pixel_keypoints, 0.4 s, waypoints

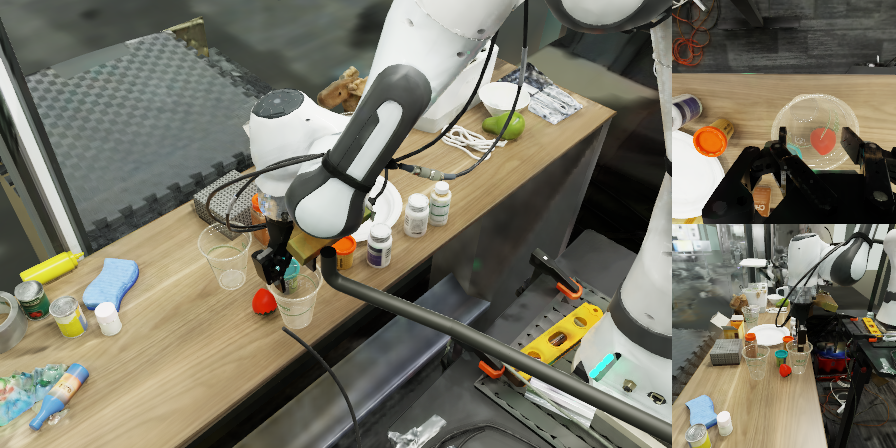R -66 86 1047, 3 71 70, -73 49 -47, 57. Camera 912, 0 -71 -70

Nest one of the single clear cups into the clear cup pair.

R454516517475573515442607517
